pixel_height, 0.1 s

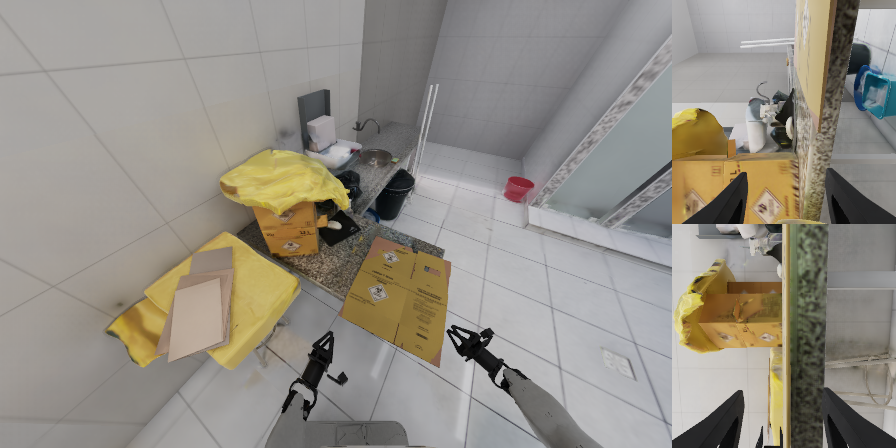R 438 817 263, -64 0 77, 0 100 0, 49. L -20 781 230, 46 1 89, 0 100 -1, 48. Base. Camera 823, 0 70 72, 100 0 0

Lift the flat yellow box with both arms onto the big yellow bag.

R452330006500500500502 L338336032499501499501 B500500500
